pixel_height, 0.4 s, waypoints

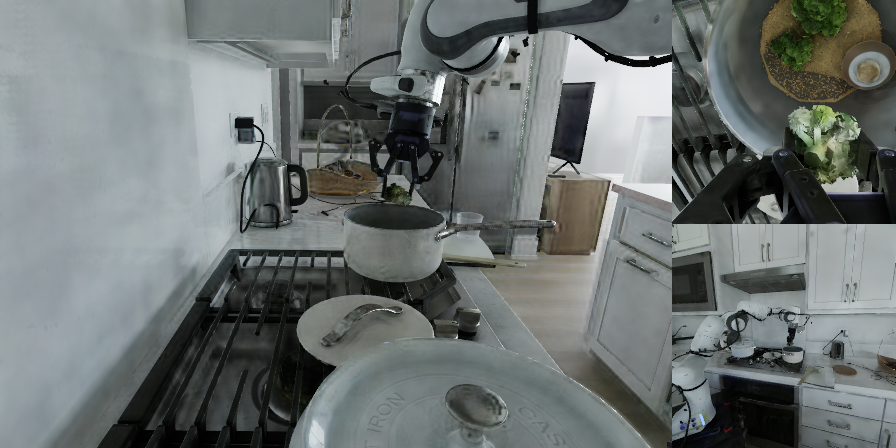R 116 183 750, -17 97 -15, 96 13 -23, 41. Camera 391, 0 31 95, 100 -1 0

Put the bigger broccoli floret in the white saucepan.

R392226149498500501461
